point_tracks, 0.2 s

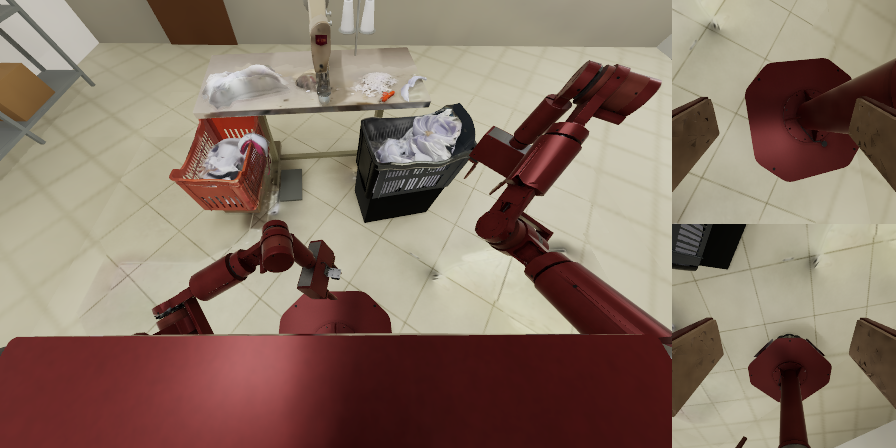R 426 -124 631, -1 46 89, 70 64 -32, 74. L -4 186 662, 46 59 66, -17 79 -59, 74. Base. Head 0 63. Camera 703, 0 -45 -89
0: (511.0, 150.9, 0.524)
1: (466.7, 172.9, 0.646)
2: (496.0, 191.3, 0.616)
10: (314.2, 266.3, 0.582)
11: (331.9, 299.5, 0.634)
12: (337.1, 270.4, 0.690)
base: (0.000, 0.000, 0.000)
head: (0.000, 1.099)

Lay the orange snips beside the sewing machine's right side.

0: (511.0, 150.9, 0.524)
1: (466.7, 172.9, 0.646)
2: (496.0, 191.4, 0.616)
10: (314.2, 266.2, 0.583)
11: (331.8, 299.5, 0.634)
12: (337.1, 270.4, 0.690)
base: (0.010, 0.002, 0.001)
